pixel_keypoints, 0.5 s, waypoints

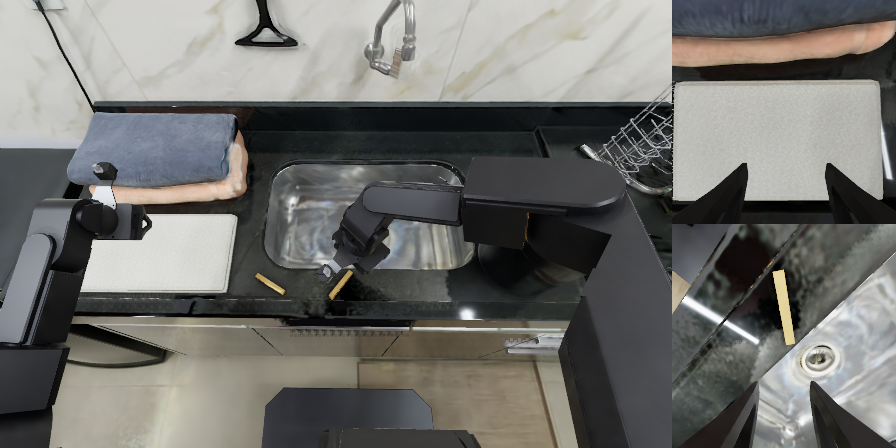R 46 79 737, -3 47 88, -68 -66 33, 39. L -419 0 704, 1 6 100, 100 1 -1, 59. Camera 931, -1 -47 -88

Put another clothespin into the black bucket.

R504548530516592525493567525 L257494500319500500278500500
